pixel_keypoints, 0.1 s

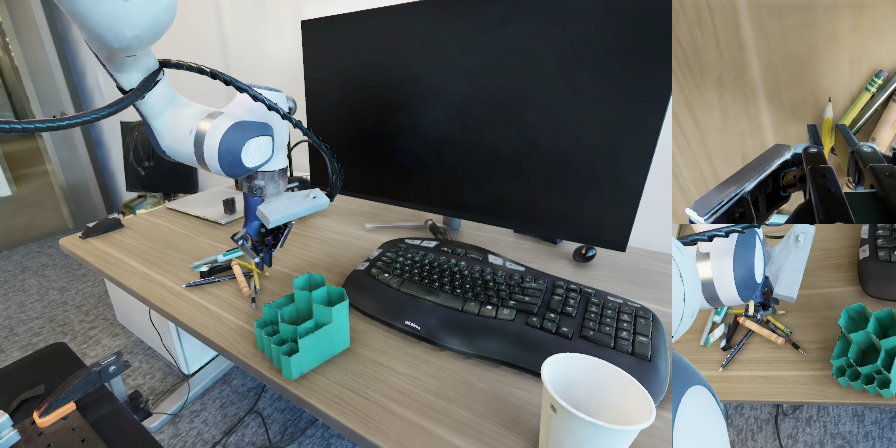R -149 80 742, -9 87 48, -69 29 -66, 18. Camera 388, -4 -92 -38

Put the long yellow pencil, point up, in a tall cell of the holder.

R428484500434556498423565504
